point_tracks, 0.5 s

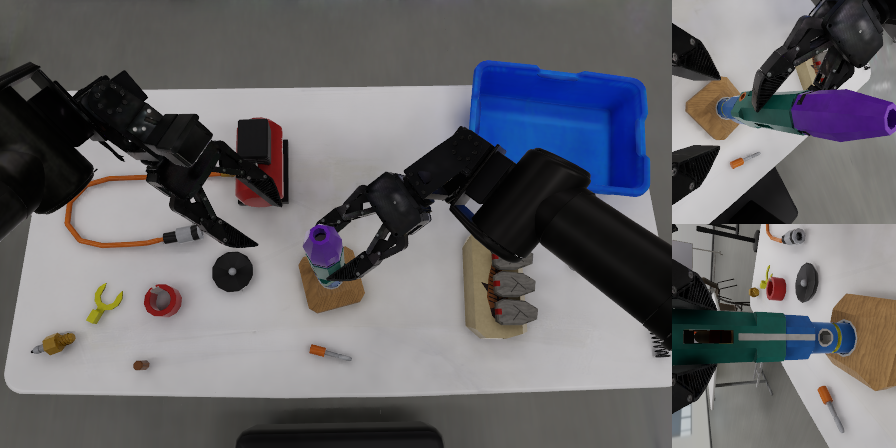R -14 51 655, -73 58 38, 53 82 -23, 46. L -101 -2 636, 62 52 58, -48 84 -24, 59. Camera 849, -1 -27 -96
0: (391.0, 210.4, 0.609)
1: (313.8, 240.9, 0.662)
2: (338.2, 279.7, 0.647)
10: (192.6, 170.9, 0.566)
11: (247.4, 246.7, 0.627)
12: (277.2, 198.4, 0.646)

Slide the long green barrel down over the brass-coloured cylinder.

0: (390.8, 210.9, 0.611)
1: (311.6, 238.0, 0.665)
2: (340.4, 283.8, 0.647)
10: (192.6, 170.9, 0.567)
11: (247.3, 247.0, 0.627)
12: (277.3, 198.3, 0.646)
